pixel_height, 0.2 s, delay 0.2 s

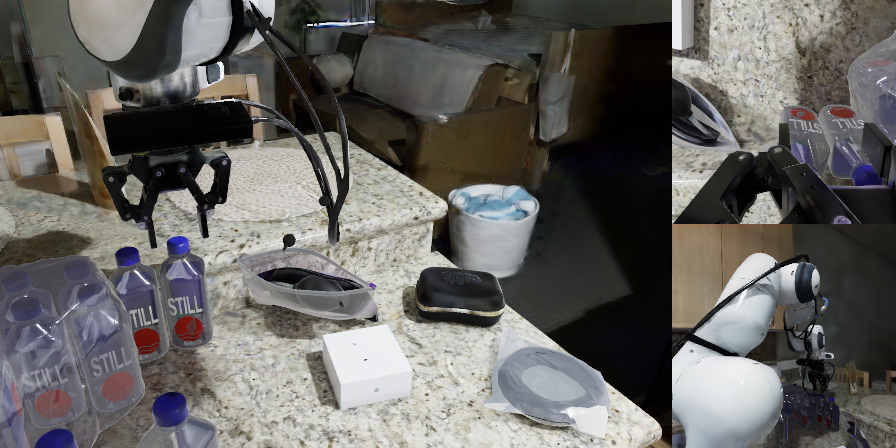R -192 309 562, -1 100 3, -91 0 -41, 56. Camera 541, 0 47 88, 100 0 0

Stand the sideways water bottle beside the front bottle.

R173215217496497499499
